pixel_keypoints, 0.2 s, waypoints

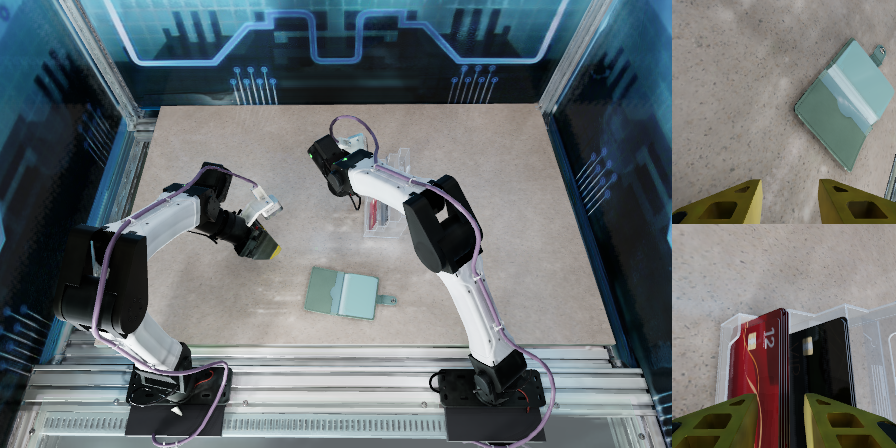R 91 -118 1080, 43 -19 88, 86 -22 -47, 22. L -135 49 950, 69 37 62, 47 41 -78, 29. Camera 933, -1 -51 -86

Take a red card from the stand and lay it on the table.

R518435500530430498544425502 L391503500441541503435528497
